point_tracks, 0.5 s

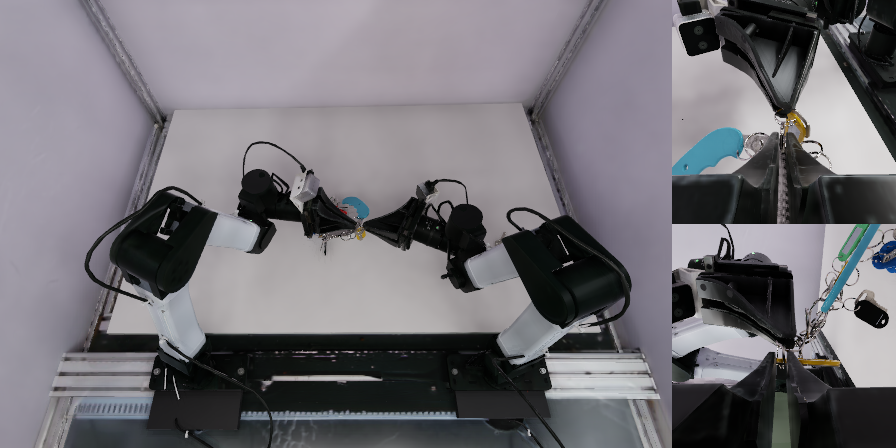R 77 1 790, -88 -37 28, 9 45 89, 3. L 26 -4 790, 99 10 -14, -16 85 -51, 2. Camera 853, -3 -49 -87
0: (426.9, 247.0, 0.756)
1: (372.6, 222.1, 0.779)
2: (372.6, 227.1, 0.800)
10: (293.0, 216.4, 0.806)
11: (347.5, 226.5, 0.785)
12: (349.0, 217.7, 0.796)

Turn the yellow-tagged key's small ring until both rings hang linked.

0: (419.6, 254.8, 0.747)
1: (373.1, 218.5, 0.783)
2: (372.8, 223.3, 0.800)
10: (293.3, 216.4, 0.805)
11: (348.1, 225.8, 0.783)
12: (349.4, 217.8, 0.794)
